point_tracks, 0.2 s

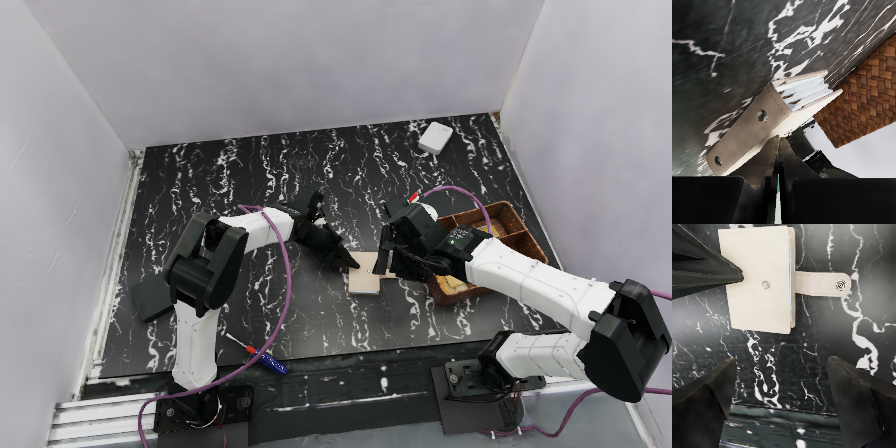R 123 100 858, -26 8 96, 95 20 24, 69. L 42 93 958, 70 39 59, 59 -78 -18, 0. Camera 891, -2 -54 -84
0: (417.2, 271.8, 0.743)
1: (373.3, 266.3, 0.848)
2: (410.7, 273.1, 0.869)
10: (317.3, 244.4, 0.887)
11: (355.7, 259.1, 0.956)
12: (350.8, 265.4, 0.960)

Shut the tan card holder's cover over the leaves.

0: (416.9, 271.6, 0.743)
1: (372.7, 265.9, 0.847)
2: (410.3, 272.9, 0.869)
10: (311.9, 243.4, 0.877)
11: (349.8, 259.9, 0.947)
12: (344.7, 266.1, 0.950)
